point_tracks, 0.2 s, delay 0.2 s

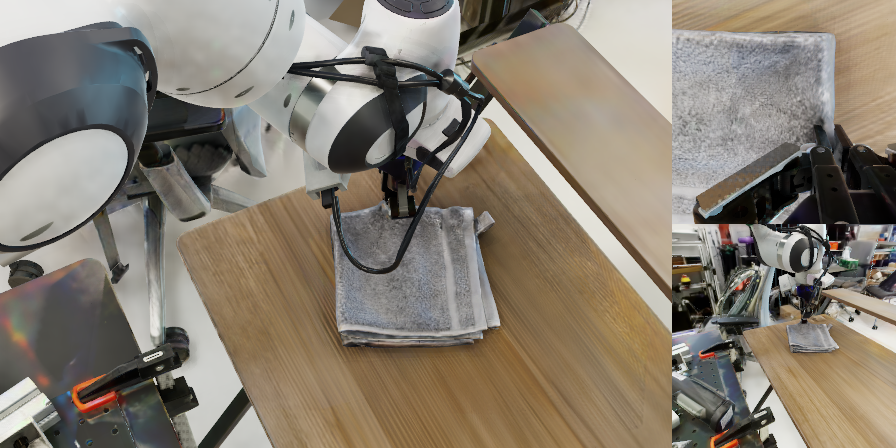R 67 -26 1014, 1 49 87, -9 -87 49, 9. Camera 843, 0 -60 -80
0: (398.8, 143.3, 0.909)
1: (394.7, 212.5, 1.007)
2: (391.6, 191.3, 1.021)

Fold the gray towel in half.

0: (410.5, 201.6, 0.799)
1: (397.2, 238.3, 0.914)
2: (395.2, 219.8, 0.918)
